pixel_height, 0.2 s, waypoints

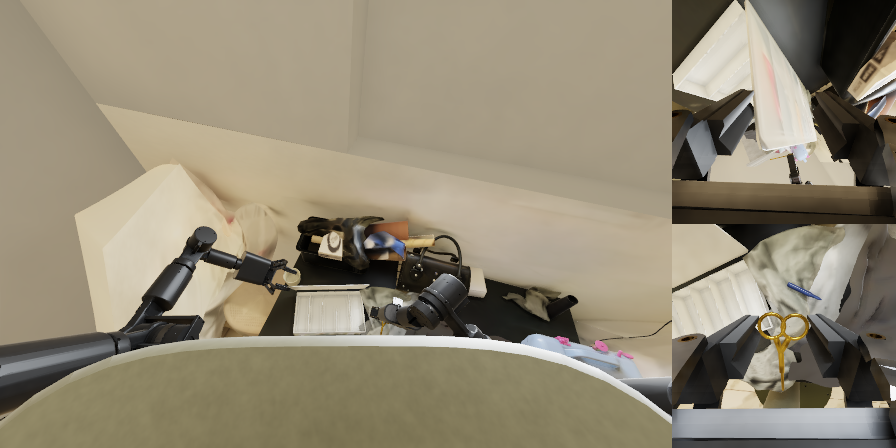R 164 771 269, -2 95 31, 95 12 -30, 42. L -174 792 419, 74 67 7, 39 -50 77, 54. Base. Camera 982, 0 75 66, 100 0 0

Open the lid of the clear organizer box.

R386319211500500500458 L290278193497497500502 B500500500
